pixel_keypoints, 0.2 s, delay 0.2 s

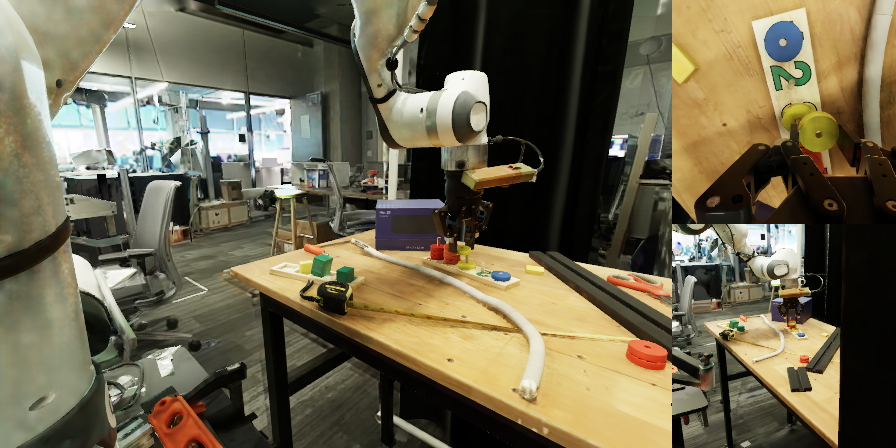R 273 48 721, 7 96 27, -95 15 -29, 36. Camera 267, -2 -98 -21

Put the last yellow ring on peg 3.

R629454507636532505621537510
